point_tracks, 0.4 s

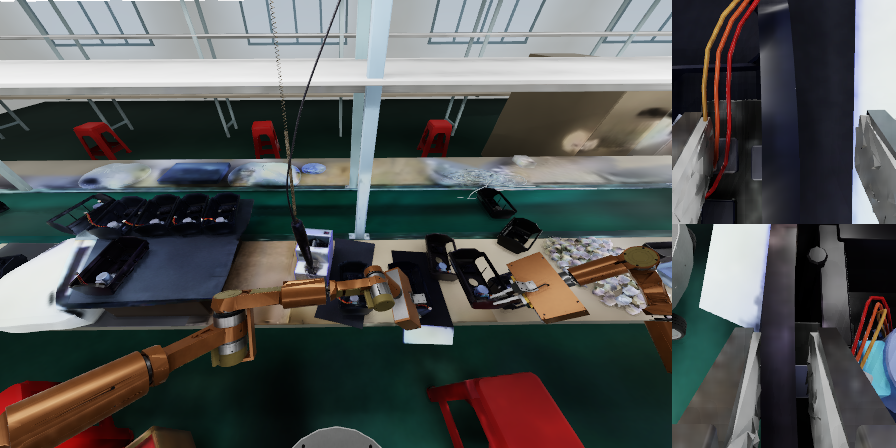R 460 216 607, -67 51 54, 0 -72 69, 9. L 260 279 695, 59 55 59, 1 73 -69, 33. Base. Camera 741, 0 -73 -69
0: (548.4, 284.8, 0.542)
1: (500.4, 305.1, 0.597)
2: (495.0, 295.2, 0.617)
10: (400.5, 296.6, 0.624)
11: (417.9, 317.9, 0.677)
12: (413.6, 301.5, 0.714)
base: (0.000, 0.000, 0.000)

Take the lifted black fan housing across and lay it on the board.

0: (527.3, 289.2, 0.528)
1: (479.3, 307.9, 0.586)
2: (476.0, 300.8, 0.600)
10: (392.8, 291.1, 0.597)
11: (411.2, 314.4, 0.649)
12: (407.0, 297.5, 0.686)
base: (0.000, 0.000, -0.001)
